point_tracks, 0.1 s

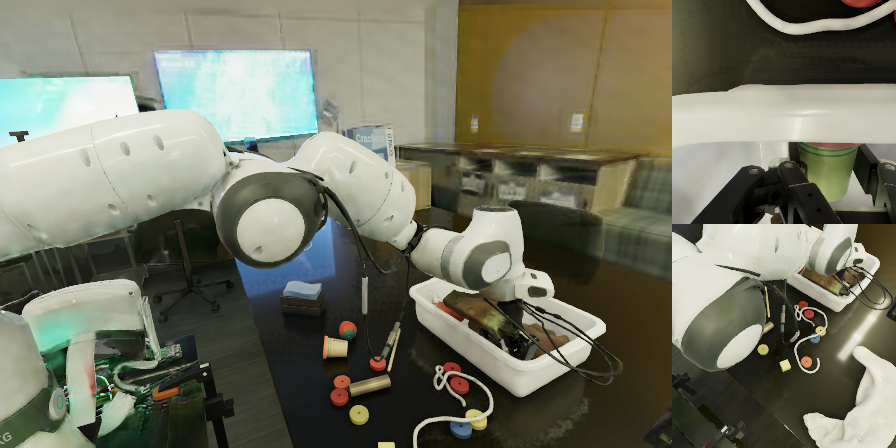R 368 294 713, 20 94 27, -38 -18 91, 43. Camera 555, -7 -95 -30
0: (502.9, 312.1, 0.680)
1: (519.4, 368.9, 0.684)
2: (494.6, 352.8, 0.741)

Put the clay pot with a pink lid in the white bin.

0: (503.0, 312.6, 0.683)
1: (511.1, 363.2, 0.707)
2: (502.0, 357.3, 0.727)
